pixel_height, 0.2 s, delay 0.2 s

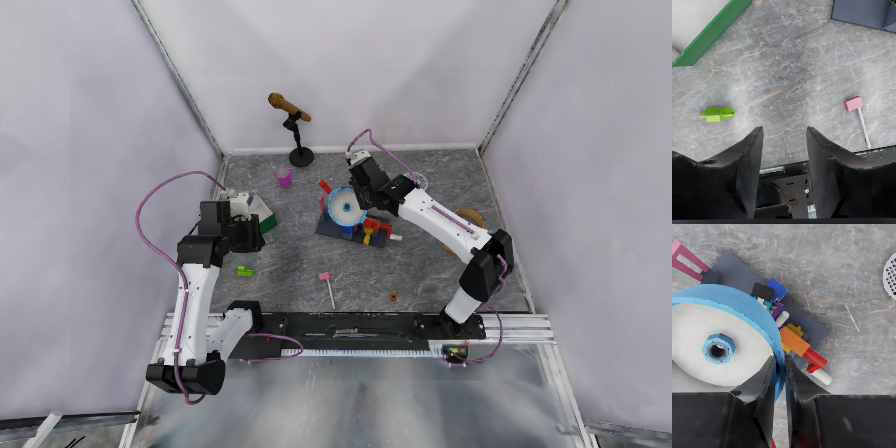R 51 742 514, -20 71 67, 93 -9 37, 8. L -266 741 375, 18 77 61, 98 -13 -12, 36. Camera 971, -4 87 50, 100 5 0

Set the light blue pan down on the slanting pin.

R369199209489524494492 L246234240516497517501
